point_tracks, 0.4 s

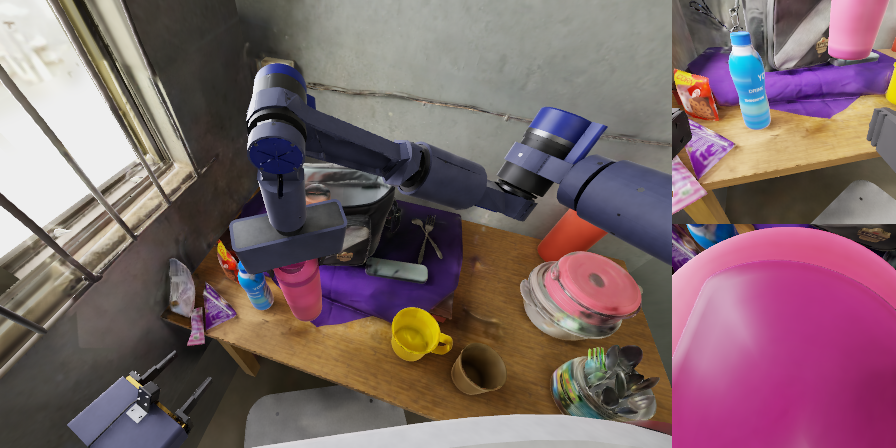R -70 72 508, -6 49 87, 96 -22 19, 79. L -270 269 529, 48 -50 72, 87 38 -32, 82. Base. Head -8 50. Camera 769, 1 -65 -76
0: (290.9, 233.3, 0.404)
1: (267.8, 272.0, 0.499)
2: (323.6, 258.2, 0.518)
10: (121.0, 440.2, 0.443)
11: (208.1, 387.5, 0.513)
12: (168.4, 357.2, 0.546)
base: (0.000, 0.000, 0.000)
head: (-0.140, 0.872)

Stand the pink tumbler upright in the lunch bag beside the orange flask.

0: (280.0, 171.7, 0.325)
1: (261.1, 230.5, 0.421)
2: (314.6, 218.4, 0.437)
10: (142.1, 403.9, 0.506)
11: (217.3, 361.1, 0.573)
12: (181.4, 334.9, 0.606)
base: (0.000, 0.000, 0.003)
